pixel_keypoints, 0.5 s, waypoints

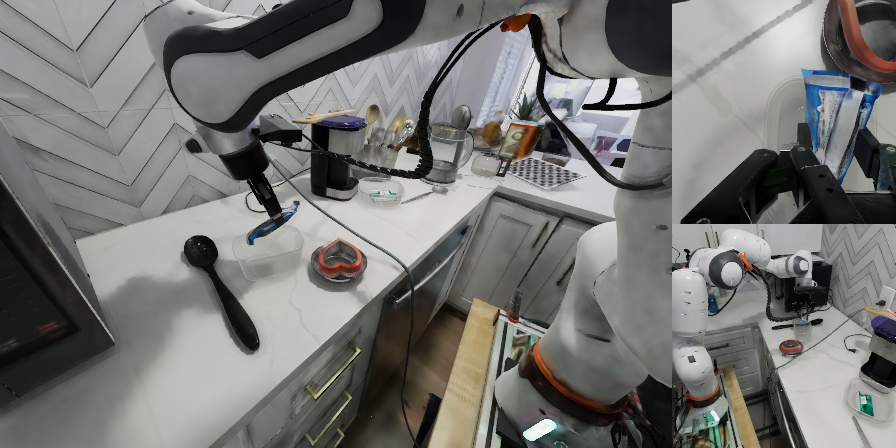R -128 -17 532, 25 72 65, 47 49 -73, 35. Camera 408, 6 -85 -53

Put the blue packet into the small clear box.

R418443540441505510444512560
